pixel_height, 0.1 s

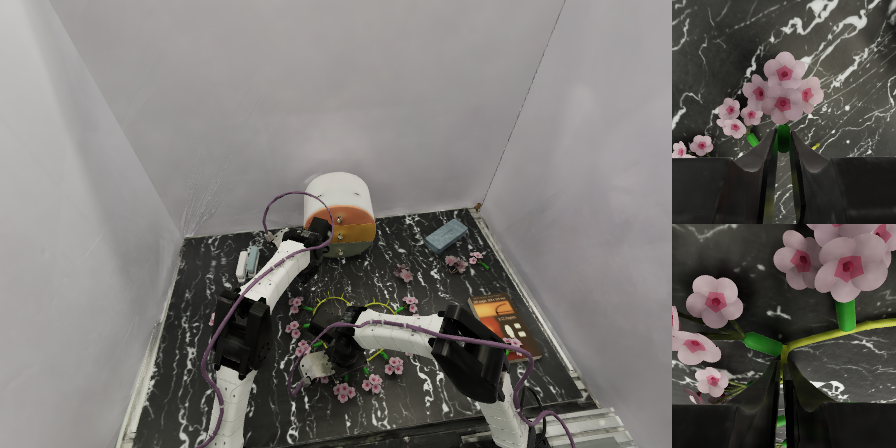R 22 877 318, -12 99 -6, -43 0 90, 5. L -120 790 546, -36 85 39, 65 -7 76, 9. Camera 892, -2 72 70, 100 3 0

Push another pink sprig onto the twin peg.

R353367015500500500495 L310282070498508510491
